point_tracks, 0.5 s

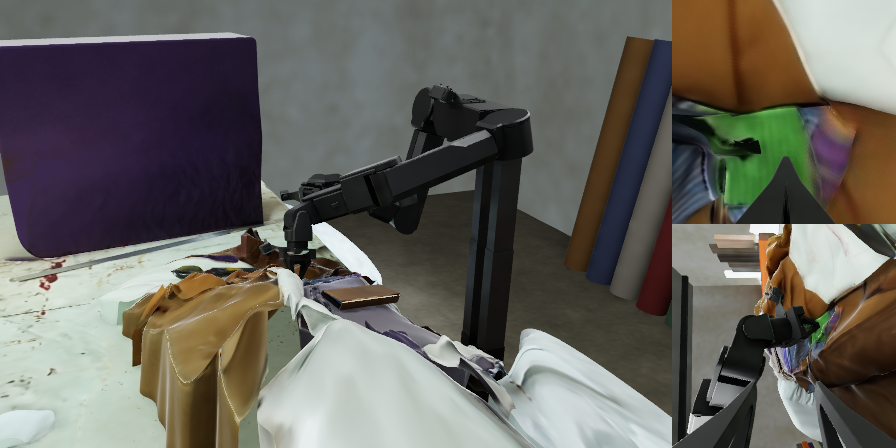R -93 -41 1983, -23 46 -86, 4 88 47, 44. L -105 155 1780, -1 100 -4, -47 3 88, 0. Camera 831, 0 -94 -34
0: (315.2, 193.2, 2.086)
1: (304.3, 200.5, 1.969)
2: (305.6, 219.6, 1.998)
10: (297.4, 237.1, 1.784)
11: (295.3, 281.7, 1.789)
12: (298.5, 282.1, 1.771)

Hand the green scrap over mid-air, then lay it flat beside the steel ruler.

0: (315.2, 193.2, 2.086)
1: (304.4, 200.5, 1.968)
2: (305.6, 219.7, 1.998)
10: (299.1, 242.7, 1.777)
11: (297.7, 287.4, 1.782)
12: (301.0, 287.8, 1.765)
